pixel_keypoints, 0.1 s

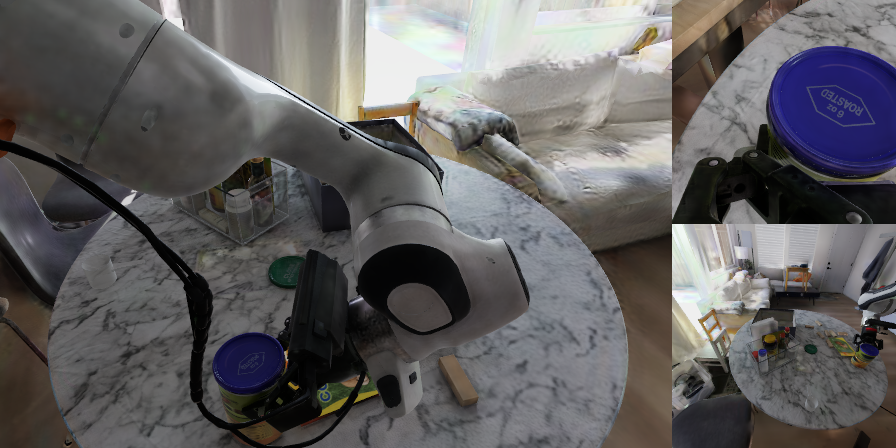R -103 199 557, -82 44 38, 6 -58 81, 85. Camera 573, 1 -81 -58

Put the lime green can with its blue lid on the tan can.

R496688500410796496427683504
